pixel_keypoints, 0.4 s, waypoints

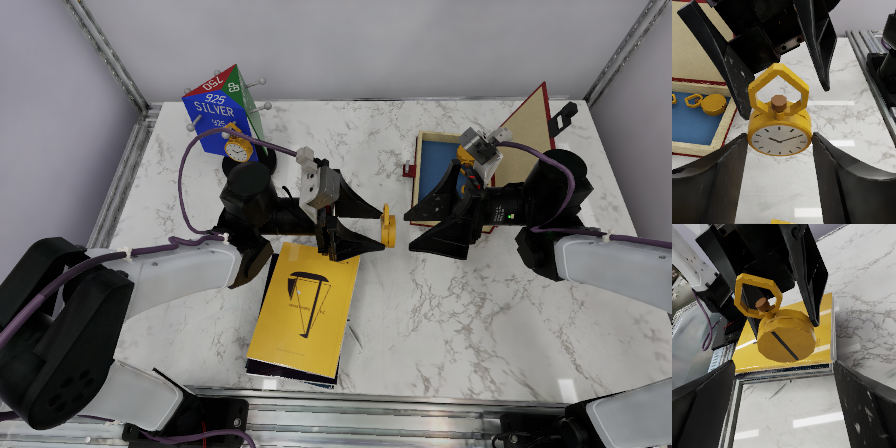R 119 4 576, -100 0 6, 5 -52 85, 79. L 65 7 579, 100 1 -6, -4 87 -49, 51. Camera 704, -5 -48 -87

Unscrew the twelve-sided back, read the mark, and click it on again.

R653505500578533496571480504 L465505498542532504542481493
